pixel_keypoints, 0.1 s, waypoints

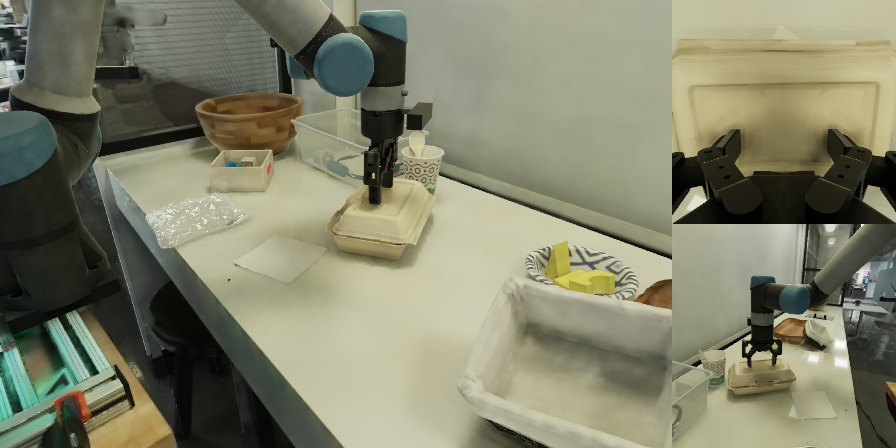R 85 -62 844, 3 89 45, -36 43 -83, 76. Camera 417, -3 -89 -45

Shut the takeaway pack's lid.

R546341491552424495537453488
